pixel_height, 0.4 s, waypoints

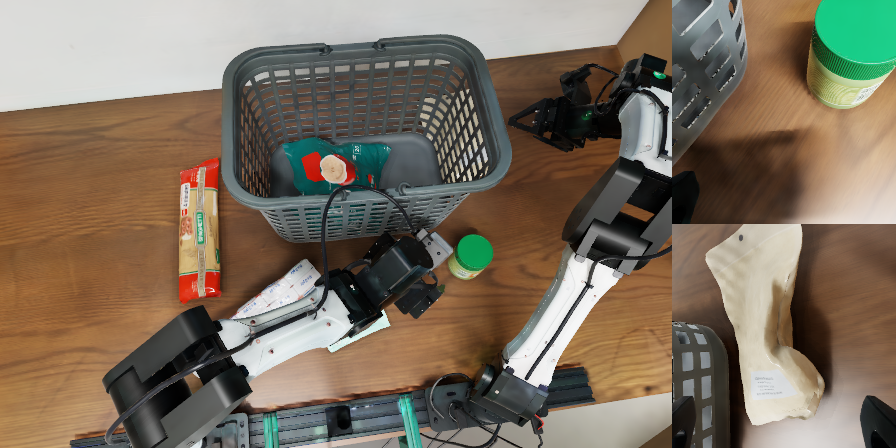R 375 706 510, -55 72 42, 81 59 4, 80. L 143 739 233, 54 70 46, 63 2 -78, 103. Camera 830, 0 92 40, 100 0 0

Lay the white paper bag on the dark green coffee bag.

R513133099502496508501 L439268101501510494499
